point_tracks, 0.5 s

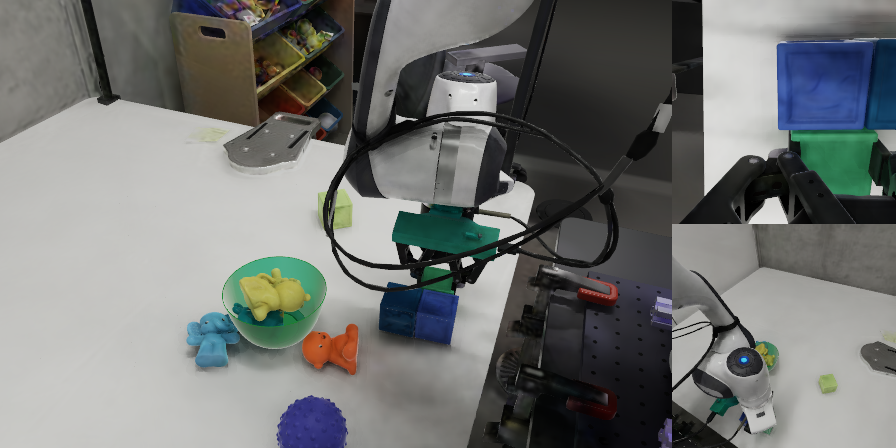R 157 101 873, 0 82 57, -94 -19 27, 49. Camera 640, 0 -81 -59
0: (445.2, 226.0, 0.804)
1: (458.4, 293.8, 0.864)
2: (414.7, 284.0, 0.882)

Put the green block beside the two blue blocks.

0: (452.7, 226.1, 0.803)
1: (452.4, 290.3, 0.869)
2: (434.0, 286.3, 0.877)
